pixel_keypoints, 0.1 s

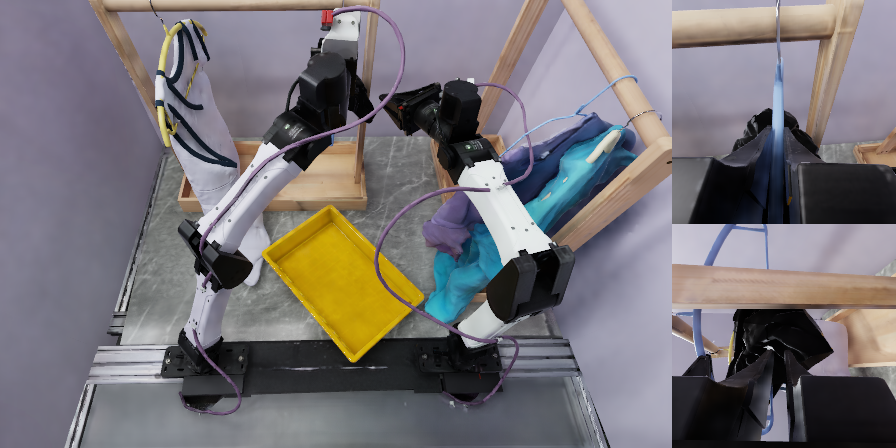R 113 -273 801, -45 -67 59, 21 56 80, 12. L 6 -325 718, 9 -89 44, 100 9 -3, 11. Camera 952, 1 -52 -86

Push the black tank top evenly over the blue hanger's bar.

R574363524544314526546329519 L499323501509256501499255500
